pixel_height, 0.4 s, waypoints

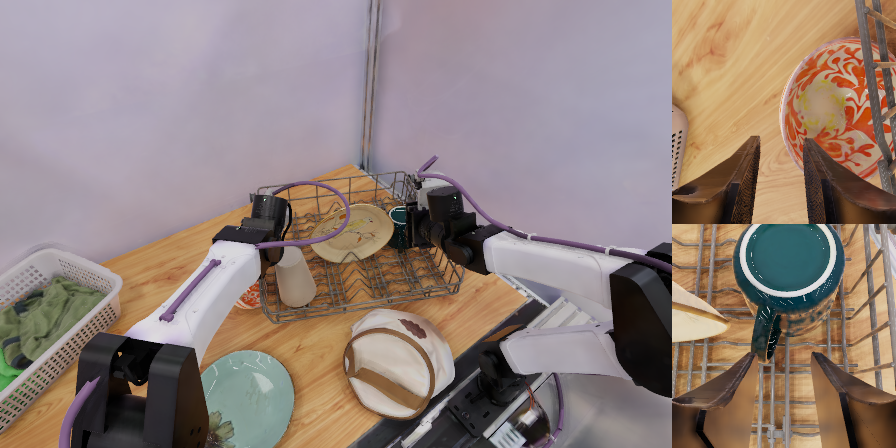R 182 555 573, -16 46 87, 98 -1 19, 32. L -209 550 470, -42 65 63, 82 58 -5, 26. Camera 684, 0 68 73, 100 0 0

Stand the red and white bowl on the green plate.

R415230129500500500501 L235268116499499502501
